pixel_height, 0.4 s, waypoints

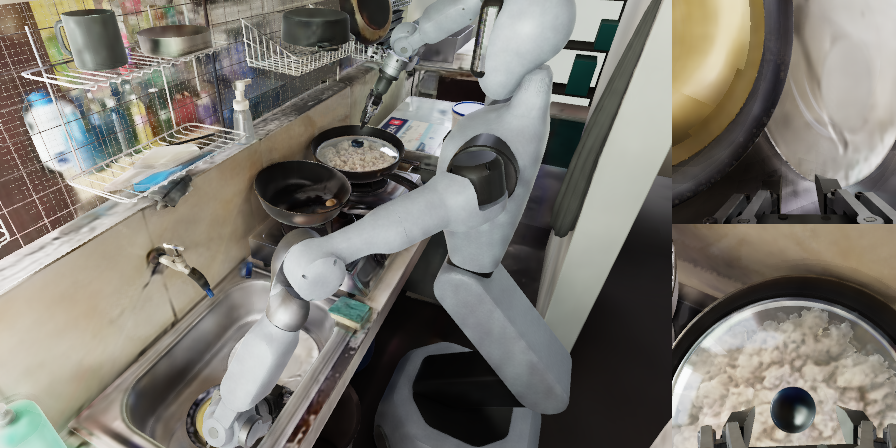R 88 534 1367, -43 90 2, 4 0 100, 64. L -113 980 634, 30 71 63, 31 -70 64, 26. Camera 998, 0 57 82, 100 0 0

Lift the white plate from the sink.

R362123463500500500501 L283391020501477500502
